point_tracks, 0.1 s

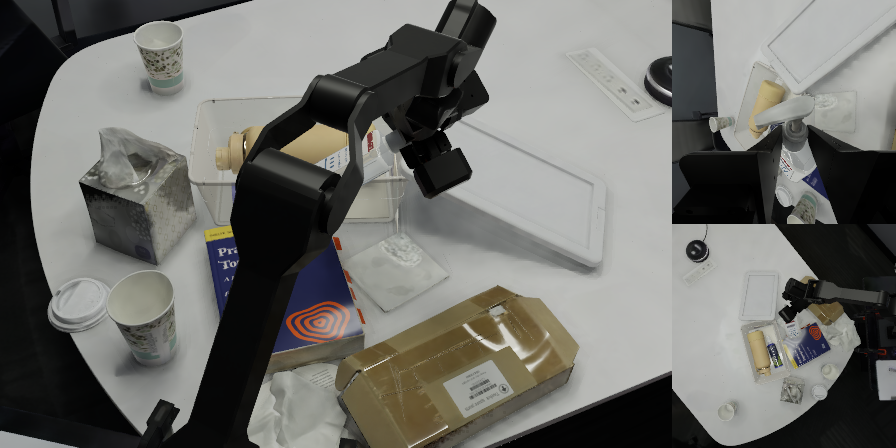R 85 -112 1022, -11 16 98, 45 89 -10, 23. Camera 922, 0 -68 -73
0: (422.4, 107.5, 0.904)
1: (394.9, 121.5, 1.024)
2: (410.4, 151.1, 1.020)

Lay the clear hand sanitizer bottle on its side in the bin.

0: (421.3, 106.1, 0.905)
1: (397.8, 127.6, 1.023)
2: (405.1, 141.4, 1.022)
